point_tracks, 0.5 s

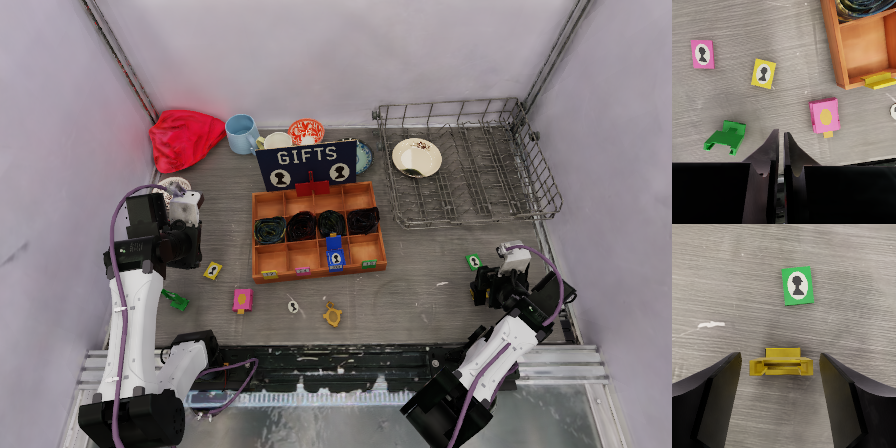R 369 140 947, -11 -41 91, 99 -14 6, 62. L -309 68 871, 10 -8 99, 99 13 -9, 0. Camera 978, -2 -50 -87
0: (514.1, 312.4, 0.838)
1: (471.8, 284.5, 0.945)
2: (504.7, 279.5, 0.949)
10: (169.2, 264.0, 0.752)
11: (201.6, 255.0, 0.870)
12: (193.0, 253.7, 0.872)

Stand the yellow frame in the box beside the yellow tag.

0: (514.1, 312.4, 0.838)
1: (484.2, 282.6, 0.946)
2: (492.2, 281.4, 0.947)
10: (169.3, 264.0, 0.752)
11: (201.7, 255.0, 0.871)
12: (193.1, 253.7, 0.872)
